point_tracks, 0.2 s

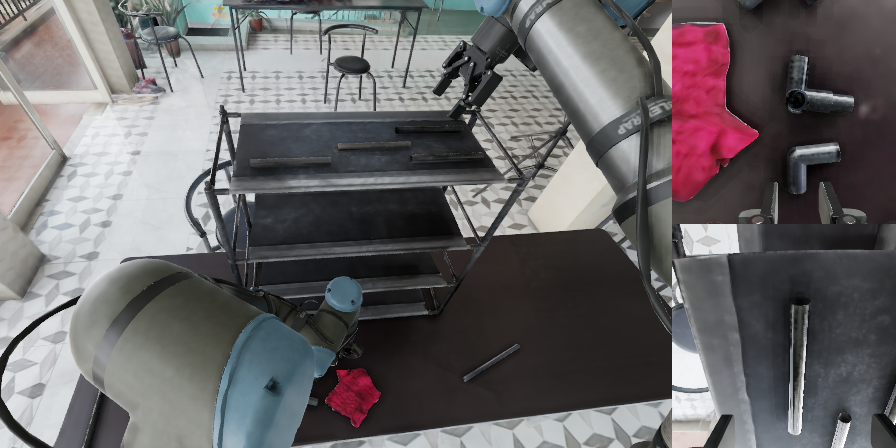R 216 -238 671, -47 62 62, 13 75 -65, 87. L 5 344 913, -6 66 75, -79 -49 37, 31. Camera 945, 6 -66 -75
0: (488.2, 49.5, 0.596)
1: (434.5, 92.9, 0.706)
2: (452.7, 120.6, 0.637)
10: (340.9, 330.8, 0.823)
11: (330.5, 343.6, 0.922)
12: (345.2, 355.1, 0.904)

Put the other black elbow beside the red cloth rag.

0: (488.2, 49.6, 0.596)
1: (434.5, 92.9, 0.706)
2: (452.7, 120.7, 0.637)
10: (341.2, 328.3, 0.812)
11: (330.8, 341.5, 0.911)
12: (345.5, 353.0, 0.892)
